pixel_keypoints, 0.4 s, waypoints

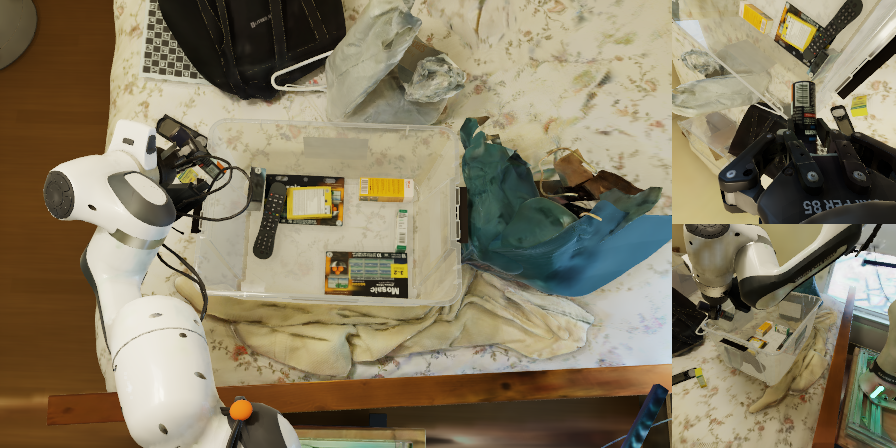R -270 -130 1125, 36 -26 90, -77 47 44, 34. Camera 1423, 0 -24 -97

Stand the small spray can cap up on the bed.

R274408525321379523313382510
